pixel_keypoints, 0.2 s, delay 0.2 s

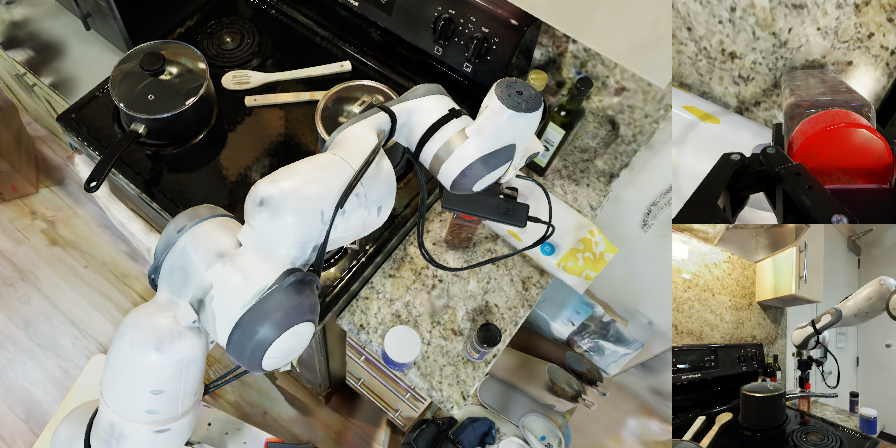R 256 -26 1092, 1 45 89, -96 -24 13, 61. Camera 1003, -1 -45 -89

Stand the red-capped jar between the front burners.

R643432500640484502620477498
